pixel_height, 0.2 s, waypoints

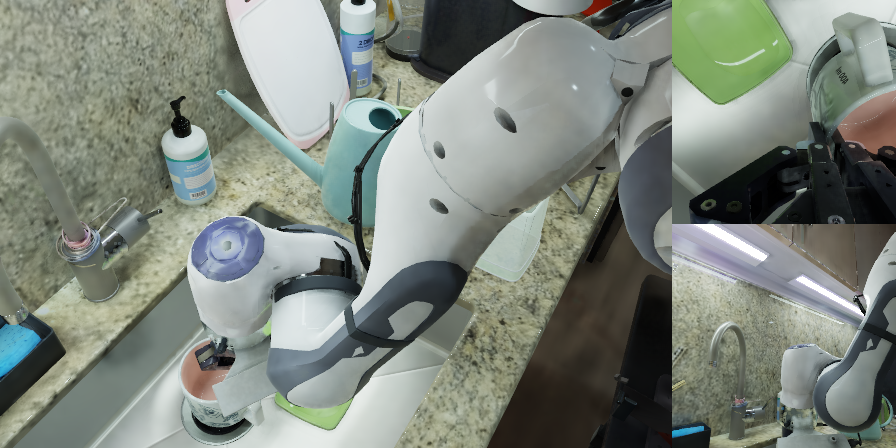R -126 777 439, -7 98 20, -89 3 -45, 7. Camera 871, 0 74 67, 100 0 0

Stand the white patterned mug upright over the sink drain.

R238359092497498502493
